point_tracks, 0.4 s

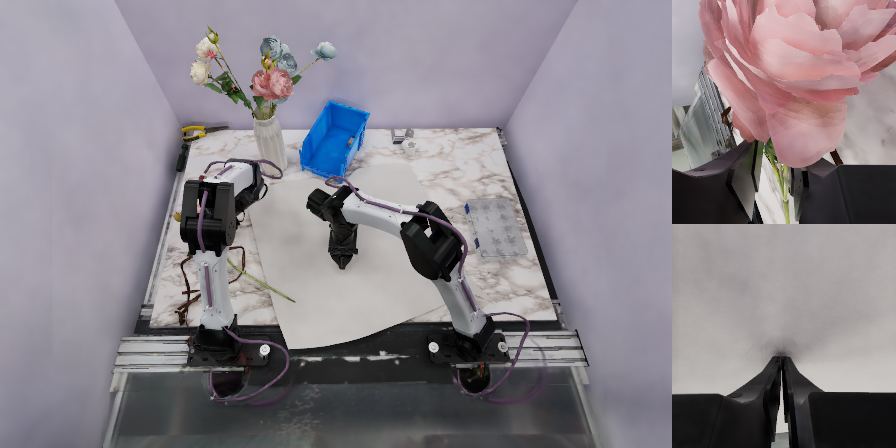R 19 112 1024, 5 54 84, 99 6 -10, 0. L -357 44 1013, -78 52 35, 33 -12 94, 19. Camera 970, 1 -49 -87
0: (341.0, 242.5, 0.923)
1: (339.0, 262.8, 1.025)
2: (345.9, 263.4, 1.023)
10: (239.2, 217.3, 0.971)
11: (214.5, 238.4, 1.031)
12: (205.4, 240.6, 0.994)

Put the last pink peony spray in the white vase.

0: (341.7, 247.6, 0.947)
1: (341.8, 266.8, 1.050)
2: (348.5, 267.2, 1.047)
10: (240.5, 215.9, 0.952)
11: (210.3, 235.8, 0.998)
12: (205.8, 237.0, 0.979)
